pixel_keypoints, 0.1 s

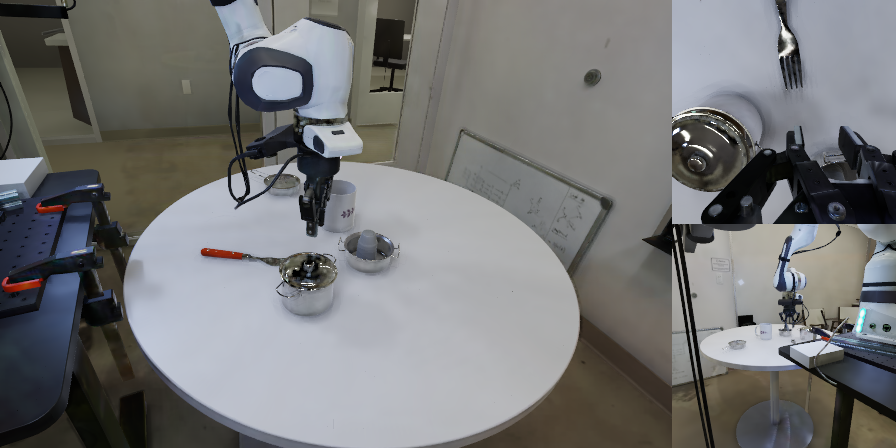R -39 3 706, -8 86 51, 27 -47 84, 38. Camera 458, 6 -85 -52

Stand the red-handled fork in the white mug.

R454399485450499492458479486
